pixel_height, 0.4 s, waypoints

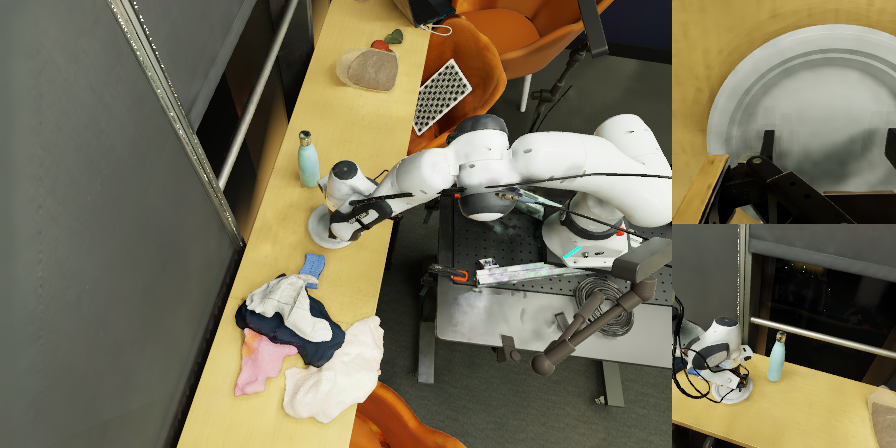R -17 1378 682, -8 100 1, -23 -1 -97, 80. Camera 1394, -1 89 45, 100 1 0

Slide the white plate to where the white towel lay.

R335226007501501500501
